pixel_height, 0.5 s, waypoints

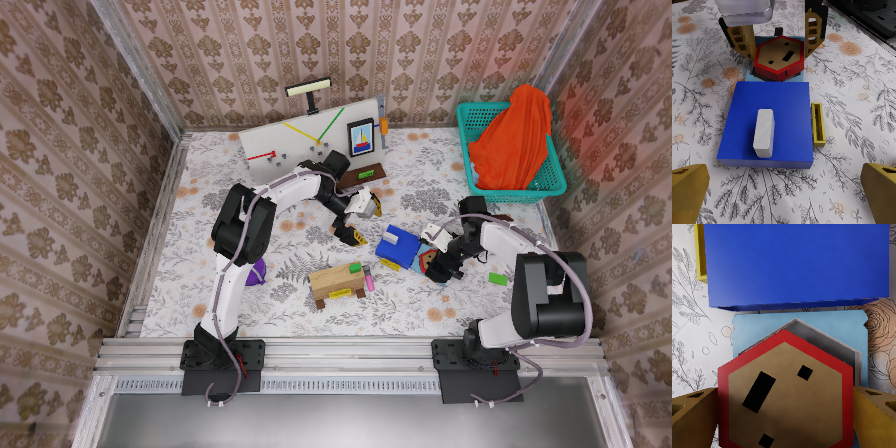R 241 914 398, -37 92 9, 50 11 86, 72. L 70 856 474, 76 53 -37, -44 1 -90, 86. Camera 949, -2 87 49, 100 3 0

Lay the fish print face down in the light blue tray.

R434260029511499500490 L371227093501499500500
